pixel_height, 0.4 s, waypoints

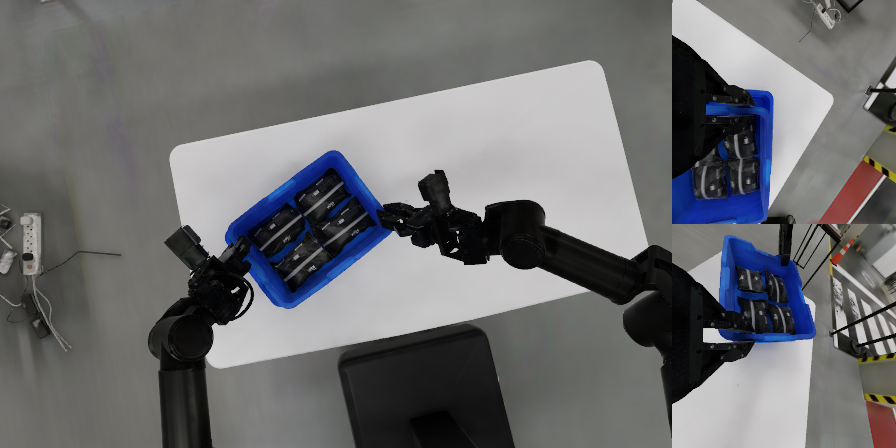R 109 1057 102, -58 77 28, 75 36 55, 17. L -222 1056 29, -3 92 40, 78 -23 59, 18. Camera 1233, 0 100 7, 100 0 0

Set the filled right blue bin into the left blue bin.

R376215180500500501483 L229247177500498501482
